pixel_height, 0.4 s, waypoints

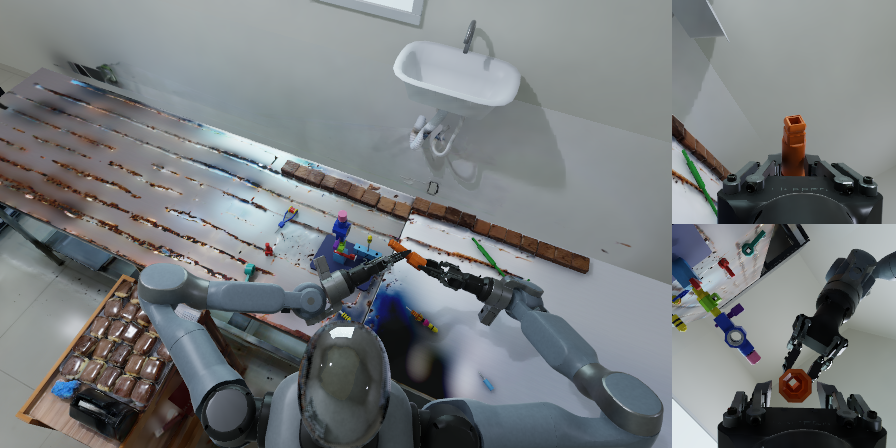R 248 972 535, -93 -16 33, -17 -60 -78, 49. L 207 954 559, 89 -9 44, 13 -88 -46, 24. Camera 1229, 1 83 56, 100 -2 0

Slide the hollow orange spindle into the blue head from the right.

R418262257500500500498 L406252275500500500487
